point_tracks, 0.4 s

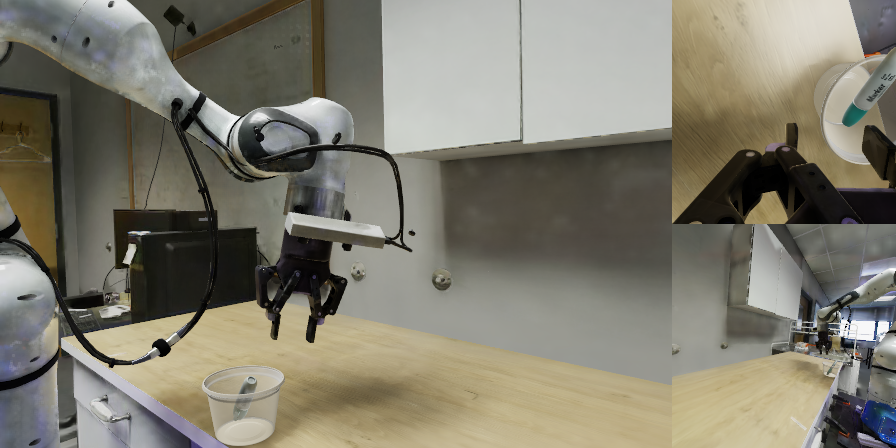R -65 164 681, -16 99 -3, -92 -16 -36, 53. Camera 327, -2 -100 -4
0: (305.9, 254.1, 0.684)
1: (315.4, 335.3, 0.694)
2: (269.1, 331.7, 0.668)

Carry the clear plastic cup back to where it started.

0: (301.4, 228.2, 0.683)
1: (322.2, 311.0, 0.698)
2: (252.8, 304.3, 0.660)
